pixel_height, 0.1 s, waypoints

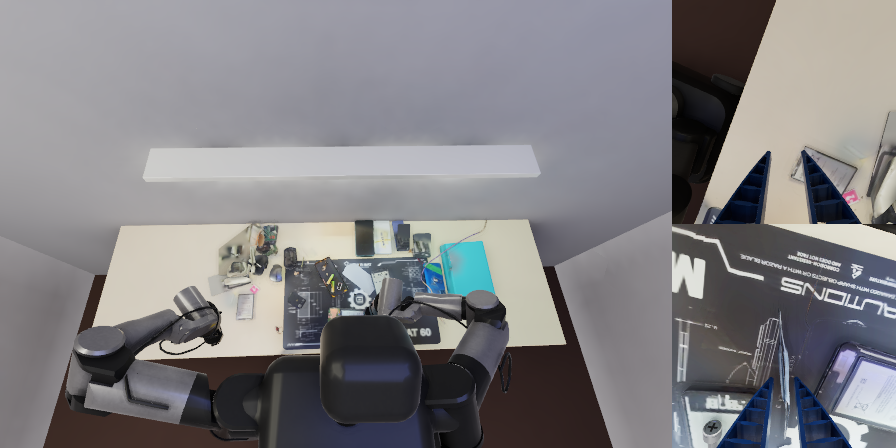R 178 1258 202, 0 100 0, -96 0 -29, 18. L -391 1146 131, -15 99 -8, -45 0 89, 26. Camera 1272, 1 91 42, 100 -2 0

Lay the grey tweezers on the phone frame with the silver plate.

R377314014500501500482 L217329127501500500499
